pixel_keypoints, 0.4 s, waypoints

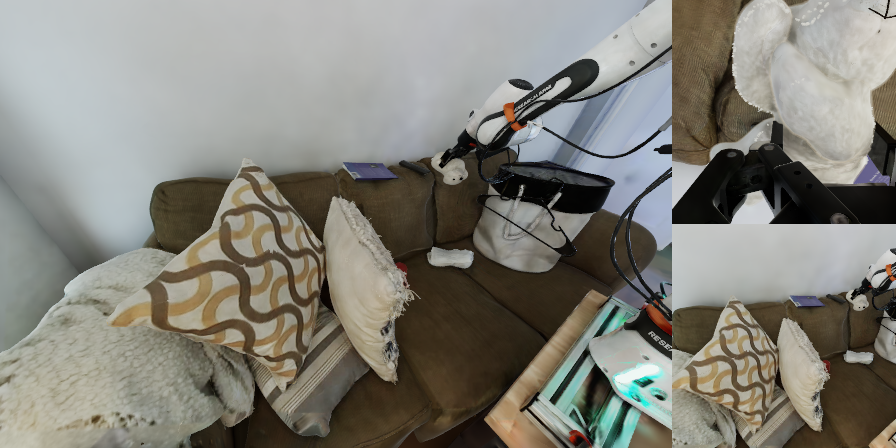R 460 -250 946, -17 42 89, -87 36 -33, 61. Camera 944, 6 -82 -56

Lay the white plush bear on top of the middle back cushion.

R601362561587390549581394561
